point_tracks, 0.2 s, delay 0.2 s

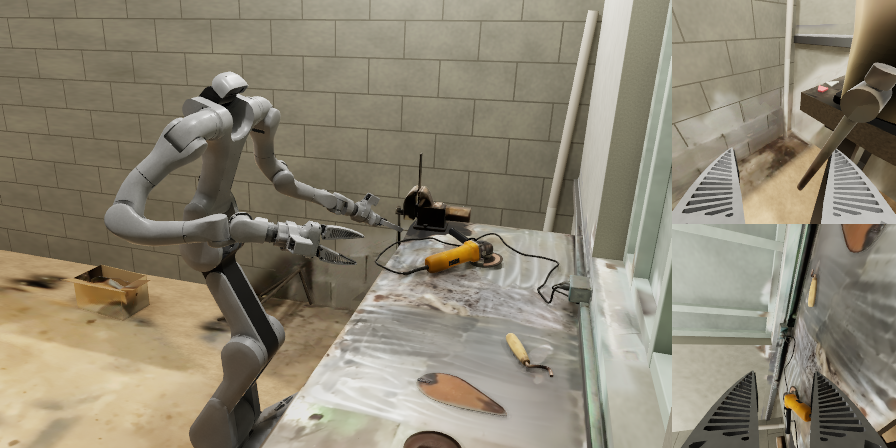R 56 72 1720, 95 19 25, -25 94 24, 73. L 264 6 2741, 77 29 57, 49 31 -82, 120. Camera 911, 0 -94 -34
0: (315.8, 241.4, 1.691)
1: (359.5, 233.8, 1.709)
2: (351.4, 263.5, 1.732)
10: (373.9, 217.8, 2.673)
11: (401.6, 230.2, 2.684)
12: (384.5, 220.7, 2.798)

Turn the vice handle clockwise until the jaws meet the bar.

0: (315.9, 241.4, 1.691)
1: (359.6, 233.7, 1.709)
2: (351.3, 263.8, 1.732)
10: (376.9, 209.5, 2.699)
11: (404.4, 220.1, 2.722)
12: (386.3, 208.7, 2.827)
